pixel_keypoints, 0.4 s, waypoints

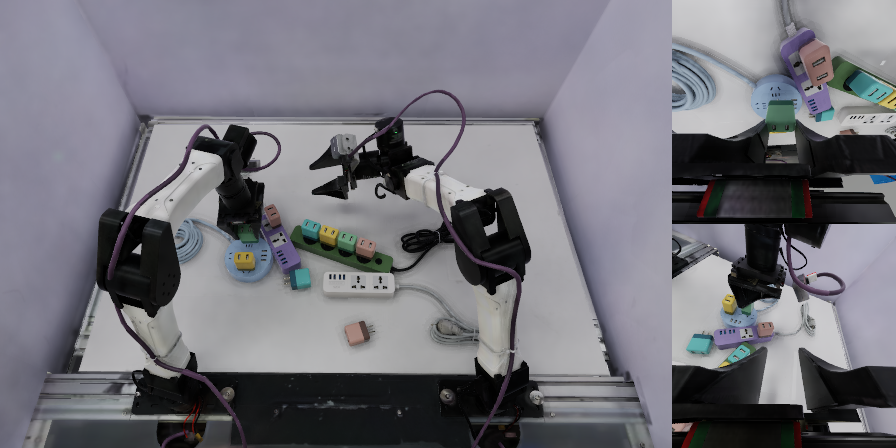R -45 -101 967, -99 13 10, -11 -97 22, 49. L -198 18 970, 7 44 89, 100 -4 -6, 41. Camera 934, -1 -52 -85

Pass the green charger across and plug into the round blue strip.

R533421502481457502478409504 L396476506413514507404515503
